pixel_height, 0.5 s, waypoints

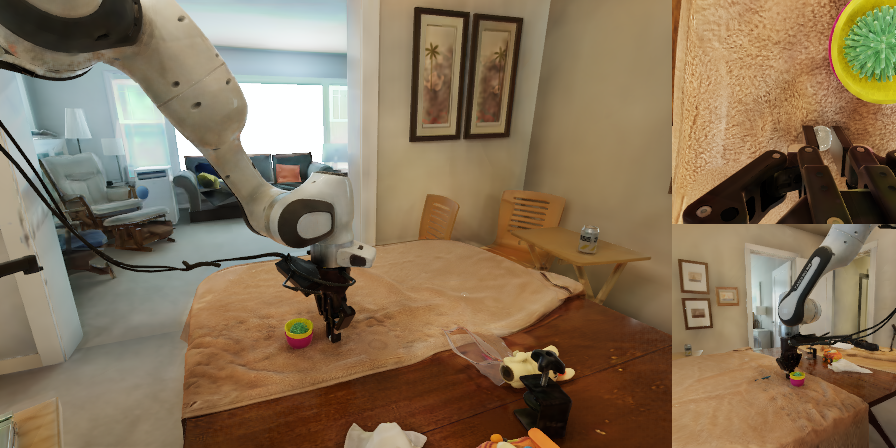R -10 418 617, 0 100 -1, -52 1 85, 18. Camera 441, 0 27 96, 100 1 0

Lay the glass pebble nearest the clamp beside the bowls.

R333334021501501500519
